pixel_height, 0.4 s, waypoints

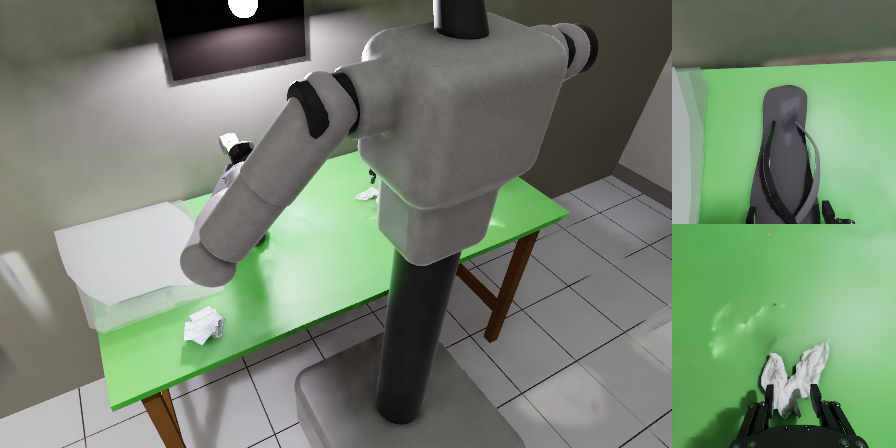R 135 787 1108, -26 89 -37, -83 -1 56, 38. L -236 783 942, -20 90 39, 89 0 46, 70. Camera 837, 0 65 76, 100 -1 0

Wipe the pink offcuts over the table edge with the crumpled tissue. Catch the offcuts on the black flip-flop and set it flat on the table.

R376189029505490496499 L245216041500500500500
